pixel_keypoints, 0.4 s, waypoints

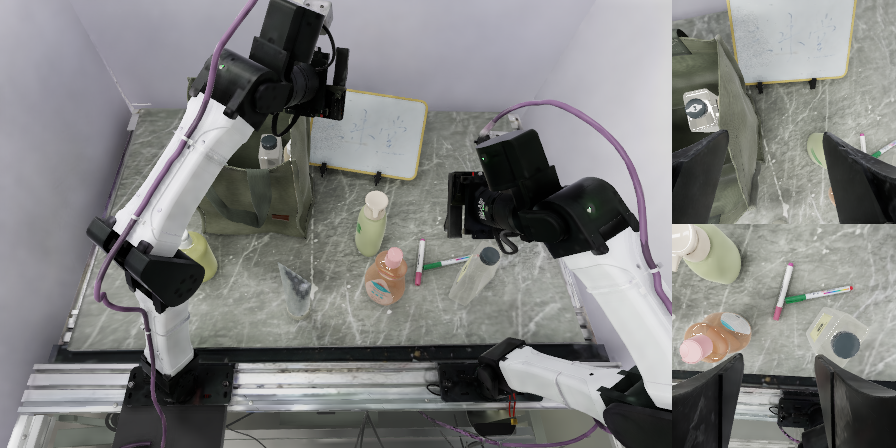R 220 -3 673, -11 -13 99, 99 -1 11, 59. L -33 -214 682, 26 -38 89, 96 21 -19, 79. Camera 852, 4 -51 -86

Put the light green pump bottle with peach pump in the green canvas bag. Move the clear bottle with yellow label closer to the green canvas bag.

R671523522623506530672520509 L492375541538386544483367546
